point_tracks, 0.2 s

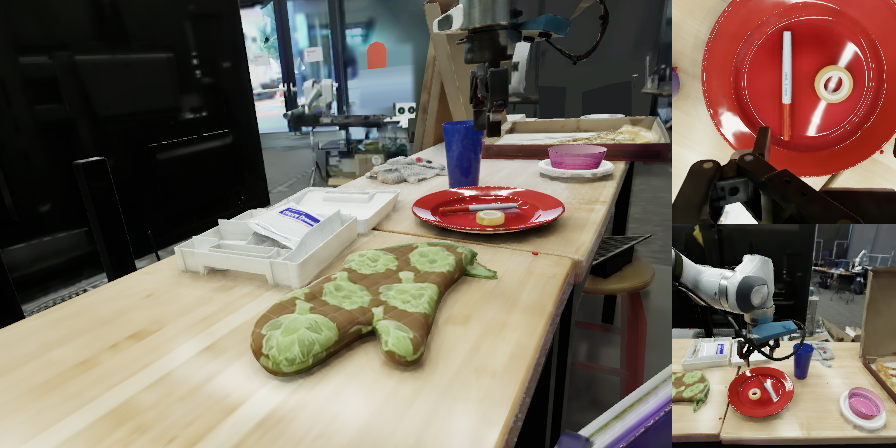R 256 -153 731, 9 94 32, -8 32 -94, 88. Camera 270, -9 -94 -32
0: (487.5, 59.3, 0.693)
1: (478.8, 130.6, 0.782)
2: (494.9, 138.5, 0.680)

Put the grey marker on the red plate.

done
